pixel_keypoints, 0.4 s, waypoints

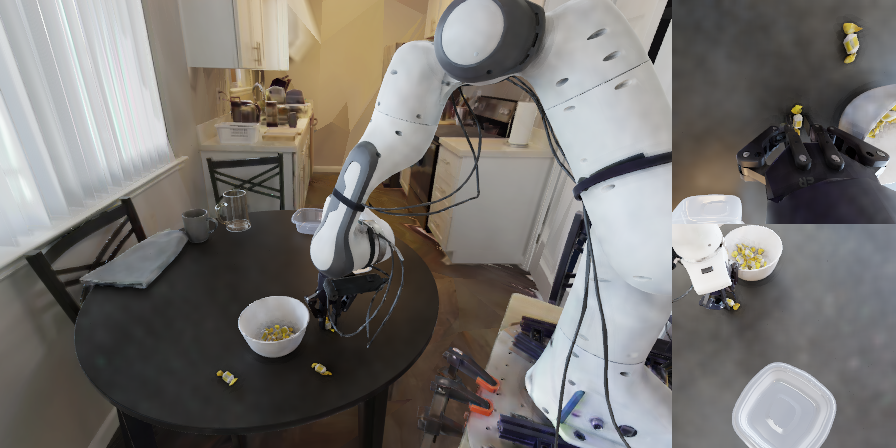R -20 253 839, -11 92 38, -90 7 -43, 27. Camera 594, 2 -91 -42

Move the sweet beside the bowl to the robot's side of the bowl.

R497587502495644494488647508
